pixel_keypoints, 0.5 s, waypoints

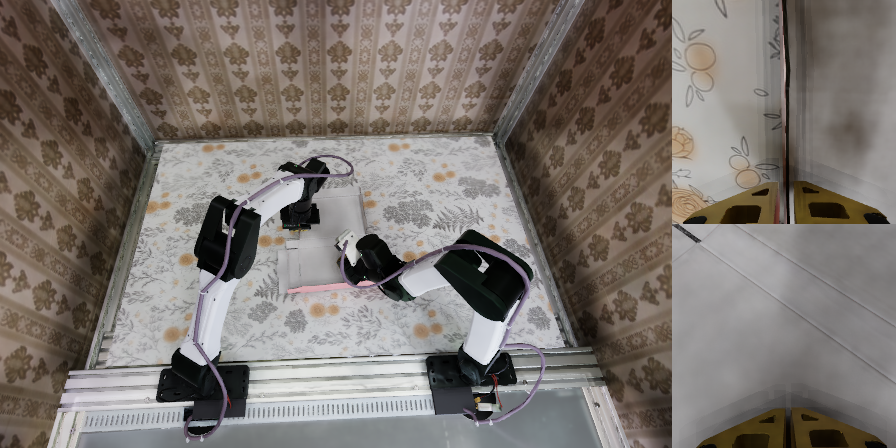R 19 97 1018, -56 -12 82, 69 -61 39, 0. L -104 11 1059, -11 45 89, 99 -5 15, 2. Camera 935, 1 -52 -86

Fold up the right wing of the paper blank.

R538572508509566512514559512 L465476469467508471463508473
